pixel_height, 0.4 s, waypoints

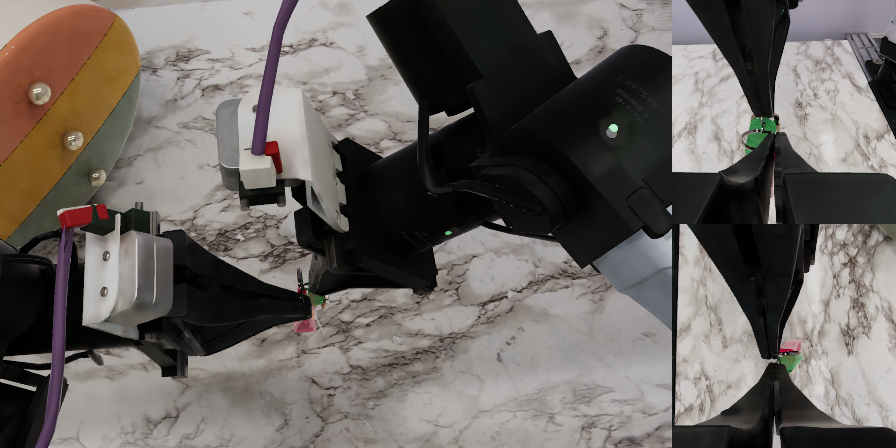R -21 492 167, -77 63 -13, -11 8 99, 2. L -42 515 155, 100 -2 7, 7 2 -100, 3. Camera 754, -2 92 38, 100 2 0

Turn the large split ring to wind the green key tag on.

R320276261499499500498 L292321232541500505497
